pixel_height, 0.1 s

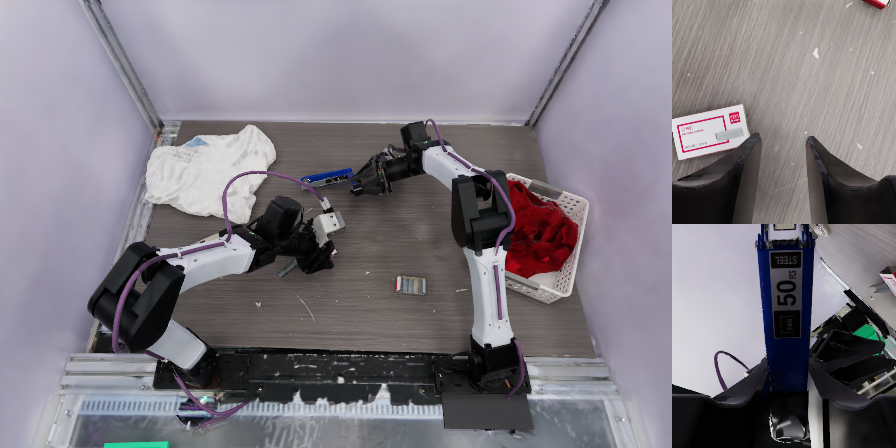R 33 823 592, -95 31 -8, 30 76 -58, 25. L -27 874 420, 77 60 20, 31 -8 -95, 32. Camera 948, -1 86 50, 100 1 0

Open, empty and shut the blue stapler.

R352185126504499501475 L328257073500500500501
